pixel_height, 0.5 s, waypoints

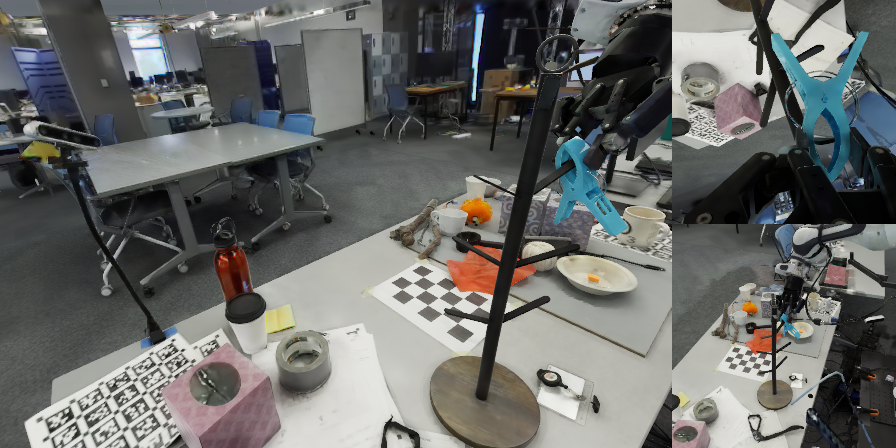R 281 125 390, -56 73 -38, 30 -24 -92, 33. Camera 541, -3 44 90, 100 7 0

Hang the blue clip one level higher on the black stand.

R548182391500503499467
